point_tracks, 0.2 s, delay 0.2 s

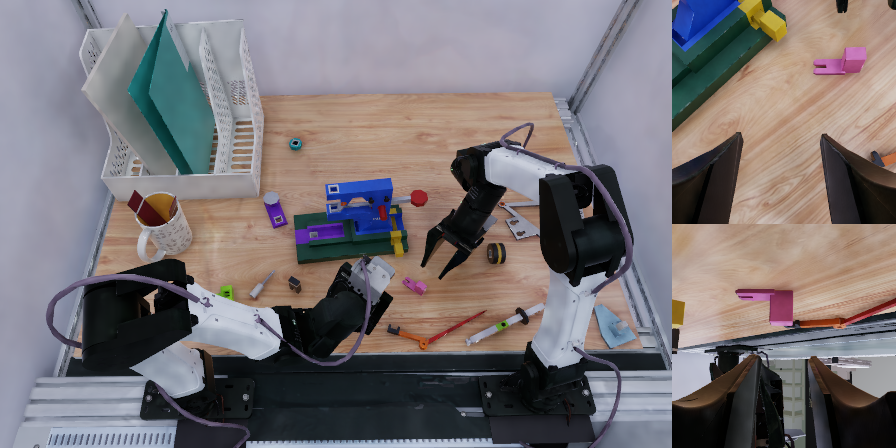R 196 82 953, -35 76 54, 74 58 -33, 33. L 61 127 916, 54 -44 72, 78 58 -24, 52. Camera 920, -1 -53 -85
0: (465.4, 218.8, 0.888)
1: (424.5, 257.4, 0.962)
2: (446.4, 273.8, 0.944)
10: (333.6, 328.5, 0.830)
11: (383.4, 302.8, 0.908)
12: (353.1, 279.6, 0.925)

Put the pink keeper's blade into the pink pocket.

0: (464.9, 219.3, 0.890)
1: (424.0, 257.8, 0.964)
2: (446.1, 274.3, 0.946)
10: (359.1, 336.4, 0.847)
11: (411.1, 307.0, 0.909)
12: (380.8, 284.6, 0.932)
